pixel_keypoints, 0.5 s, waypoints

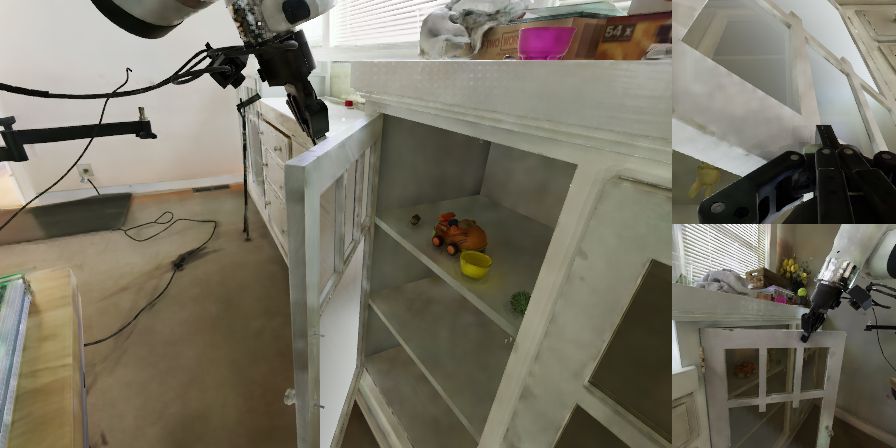R -21 -119 521, 34 77 55, -36 -43 83, 0. Camera -4, 1 -90 -44

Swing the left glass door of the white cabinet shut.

R510291470541407474535402475
